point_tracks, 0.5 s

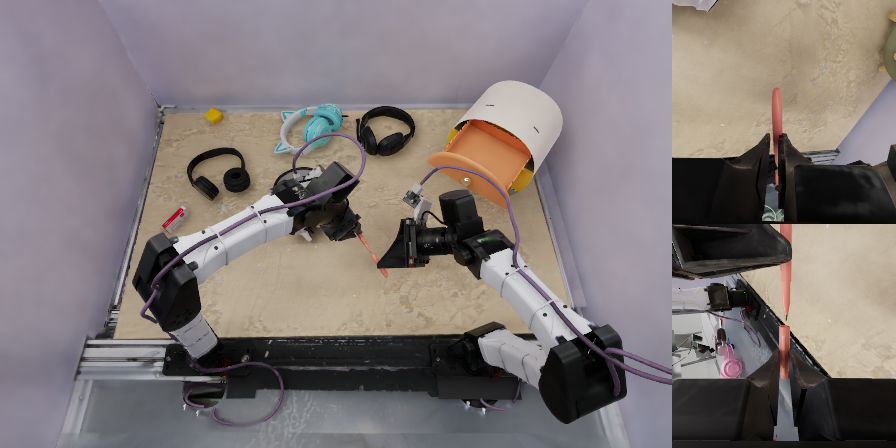R 103 81 883, -84 9 53, 54 9 84, 9. L 42 12 920, 34 6 94, 76 -60 -24, 9. Camera 984, -1 -46 -89
0: (437.9, 259.0, 0.819)
1: (380.7, 261.4, 0.870)
2: (386.7, 261.6, 0.895)
10: (336.3, 226.1, 0.808)
11: (359.5, 225.3, 0.917)
12: (349.7, 233.0, 0.924)

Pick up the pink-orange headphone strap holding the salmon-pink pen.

0: (438.1, 259.0, 0.819)
1: (381.8, 261.3, 0.874)
2: (385.9, 261.5, 0.891)
10: (341.8, 235.1, 0.798)
11: (363.2, 234.2, 0.908)
12: (356.3, 239.5, 0.913)
